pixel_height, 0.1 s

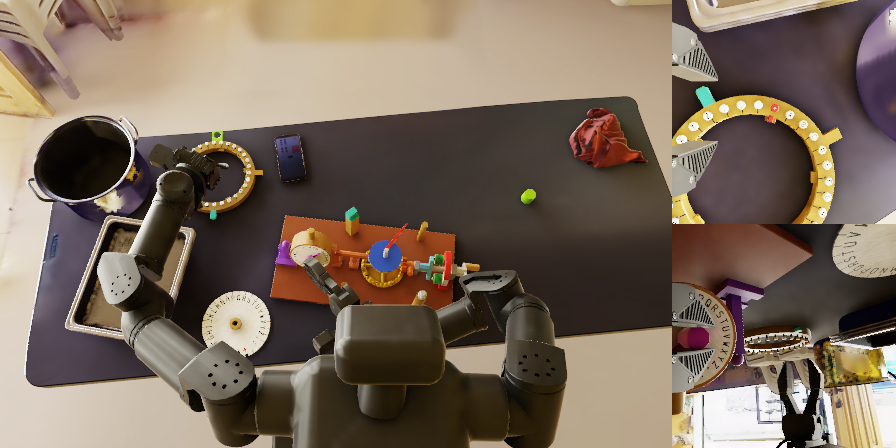R -92 1253 412, -62 22 76, -4 -97 25, 20. L -390 1250 617, -15 98 9, 43 -1 90, 58. Camera 1351, -2 92 39, 100 2 0

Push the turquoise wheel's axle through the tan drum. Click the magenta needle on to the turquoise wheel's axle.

R310265098500500500480 L201198078502488508501
